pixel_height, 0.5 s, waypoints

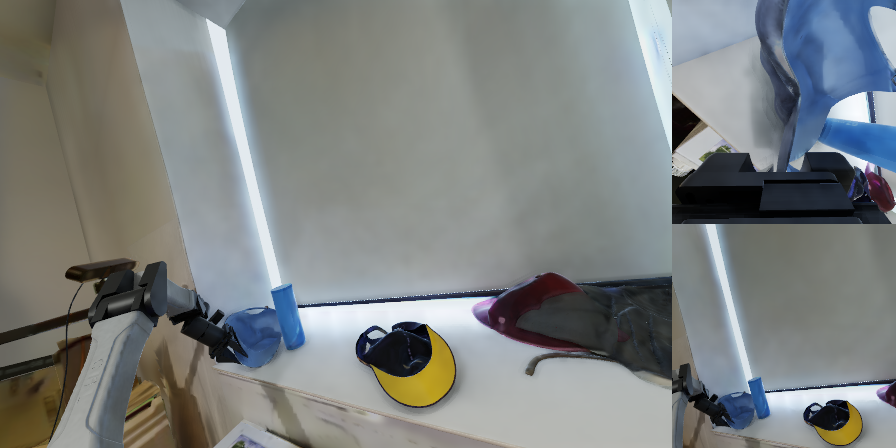R -392 315 712, 43 79 43, 77 -57 27, 21. Camera 354, 1 -2 100, 96 26 0

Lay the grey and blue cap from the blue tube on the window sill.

R231352076500502499523
